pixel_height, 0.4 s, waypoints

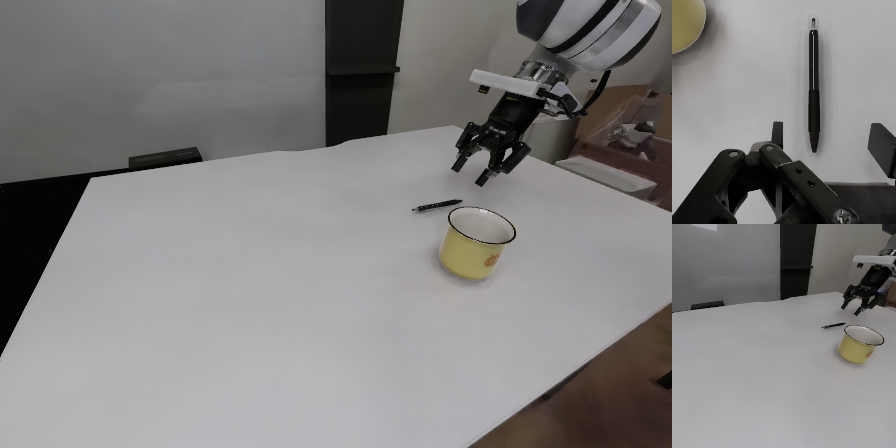R 287 263 532, -46 87 -18, -38 0 92, 66. Camera 333, 1 60 80, 100 -2 0

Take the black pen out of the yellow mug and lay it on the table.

R476158111499501499522
